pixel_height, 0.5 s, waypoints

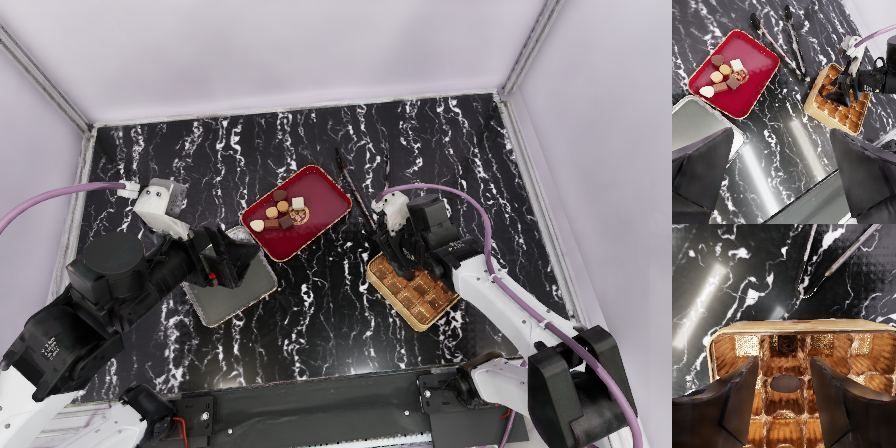R 122 836 316, -38 80 46, 76 -1 65, 49. L -172 585 238, 47 40 79, 87 -37 -33, 87. Camera 915, -1 91 42, 100 1 0

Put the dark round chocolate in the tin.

R356215139502500500501 L228241331500500500500
